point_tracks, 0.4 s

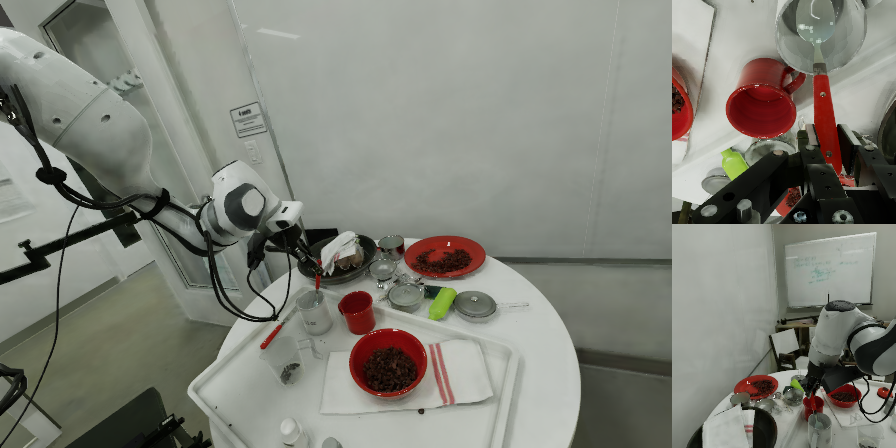R -48 119 731, 57 70 42, -28 -32 91, 17. Camera 566, -24 -89 -39
0: (289.7, 237.9, 0.680)
1: (319.8, 271.5, 0.714)
2: (316.8, 265.1, 0.748)

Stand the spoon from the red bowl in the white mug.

0: (288.4, 244.8, 0.682)
1: (317.8, 276.5, 0.723)
2: (316.2, 272.7, 0.742)
